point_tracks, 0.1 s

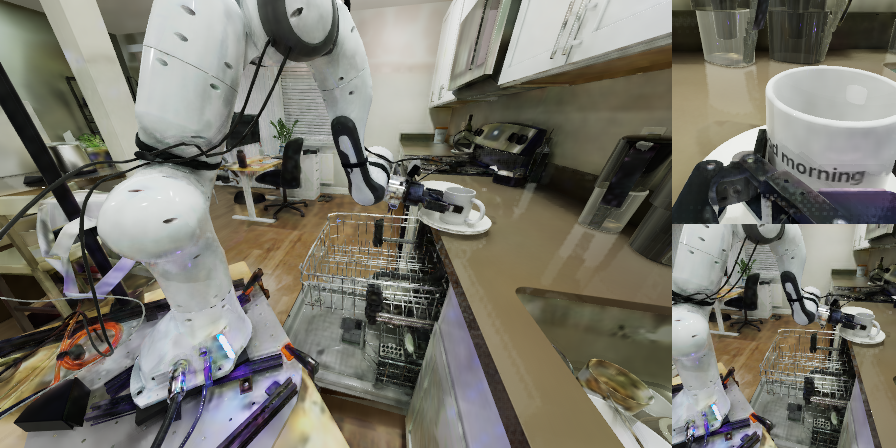R 376 -57 644, 93 27 -23, -33 42 -85, 83. Camera 304, 0 -89 -45
0: (419.1, 195.7, 0.671)
1: (456.9, 199.8, 0.687)
2: (462.5, 211.5, 0.600)

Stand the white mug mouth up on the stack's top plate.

0: (418.8, 195.4, 0.669)
1: (456.2, 199.7, 0.689)
2: (462.1, 212.3, 0.597)
